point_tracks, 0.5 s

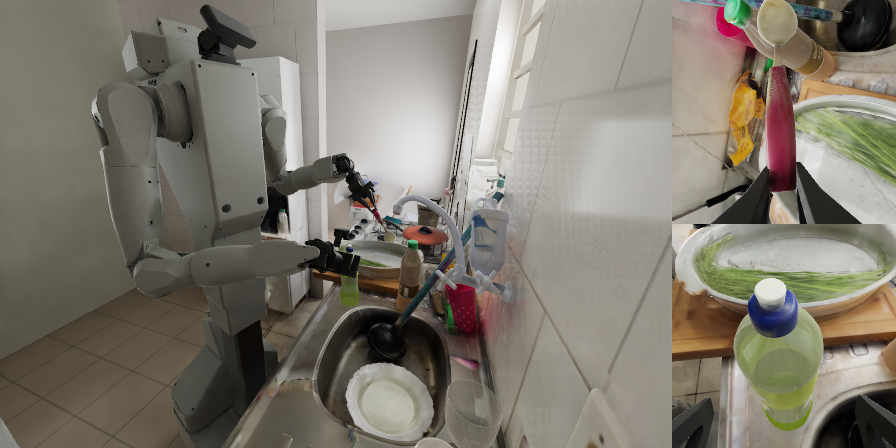R 28 135 888, 38 27 89, 89 16 -43, 87. L 140 -52 1006, 50 84 -22, -80 54 25, 15. Base. Head 24 58. Camera 601, 0 -94 -34
0: (330.1, 259.8, 0.781)
1: (330.2, 261.6, 0.910)
2: (359.8, 269.1, 0.865)
10: (357.1, 184.0, 1.032)
11: (369.8, 212.6, 1.011)
12: (377.8, 207.3, 1.002)
base: (0.000, 0.000, 0.000)
head: (0.418, 1.019)

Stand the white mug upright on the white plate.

0: (325.6, 261.2, 0.732)
1: (326.6, 263.2, 0.861)
2: (357.7, 272.4, 0.813)
10: (357.0, 184.0, 1.032)
11: (371.5, 211.5, 1.009)
12: (376.0, 208.5, 1.004)
head: (0.417, 1.021)
